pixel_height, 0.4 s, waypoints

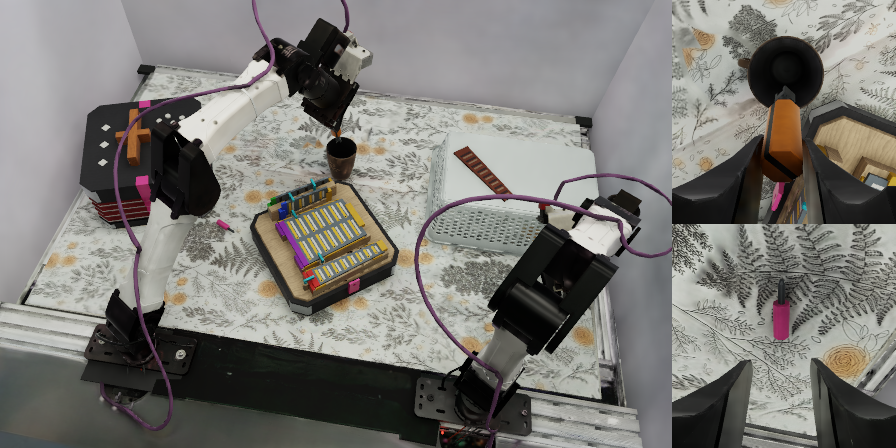R 419 918 479, -3 98 21, 99 0 15, 33. L 2 798 809, 38 81 46, 77 0 -64, 20. Camera 988, 1 82 57, 100 -1 0

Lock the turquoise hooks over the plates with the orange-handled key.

R556296070500500500501 L335122183500501499480
